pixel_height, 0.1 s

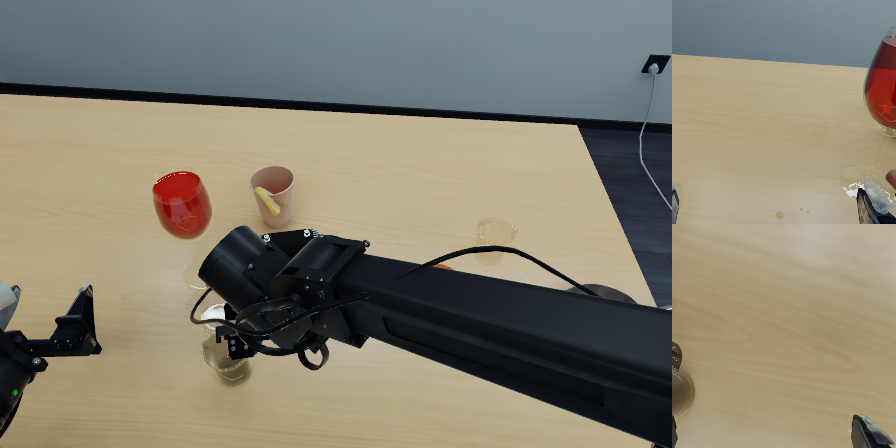R -48 500 293, -7 87 48, 99 -1 16, 87. L -343 459 307, 1 11 99, 100 -5 -1, 88. Camera 605, 0 74 68, 100 0 0

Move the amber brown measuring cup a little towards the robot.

R329313108501514500501 L050295146
